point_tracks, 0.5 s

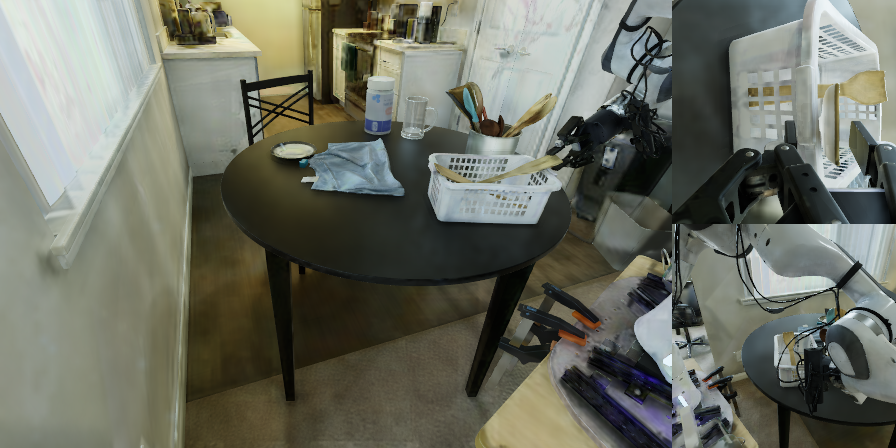R 557 -164 856, -81 58 2, -54 -73 -42, 42. Camera 469, 1 -83 -56
0: (594.4, 131.6, 0.854)
1: (558.4, 169.2, 0.870)
2: (551.9, 149.3, 0.843)

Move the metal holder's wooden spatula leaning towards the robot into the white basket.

0: (622.0, 105.9, 0.839)
1: (585.9, 147.7, 0.858)
2: (578.5, 120.0, 0.824)
